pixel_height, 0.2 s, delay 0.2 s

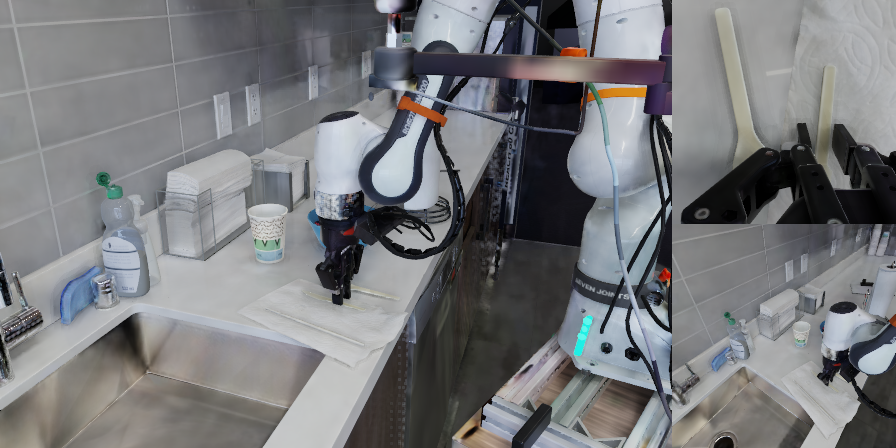R 7 538 974, 2 100 -1, -52 0 -85, 25. Camera 555, 0 37 93, 100 1 0

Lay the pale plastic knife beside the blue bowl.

R338299010501500502499
